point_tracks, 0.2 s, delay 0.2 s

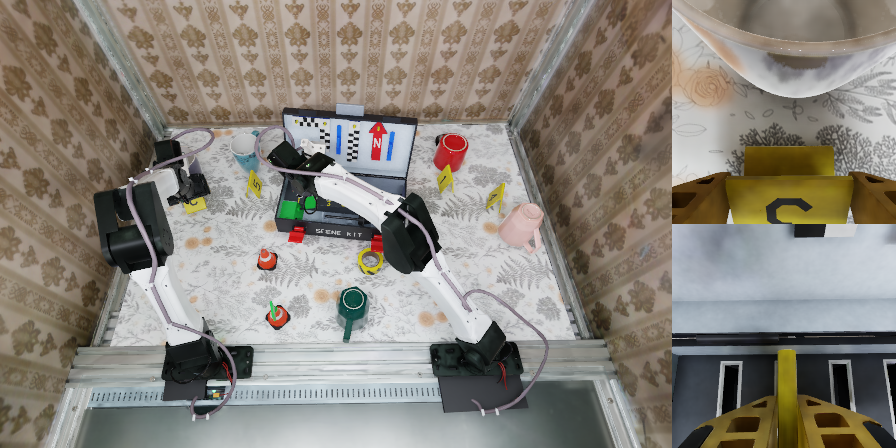R -57 -122 1010, 8 -17 98, 99 10 -6, 7. L -415 -90 1060, -18 4 98, 93 -33 18, 55. Camera 901, -1 -51 -86
0: (308.1, 181.7, 0.893)
1: (310.0, 178.7, 1.011)
2: (320.0, 179.6, 1.010)
10: (180.4, 186.3, 0.942)
11: (203.3, 188.2, 1.067)
12: (176.9, 196.5, 1.053)

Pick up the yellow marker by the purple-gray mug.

0: (308.0, 182.0, 0.894)
1: (311.0, 178.8, 1.013)
2: (318.4, 179.5, 1.011)
10: (180.3, 186.3, 0.942)
11: (201.9, 188.6, 1.066)
12: (178.4, 196.0, 1.053)
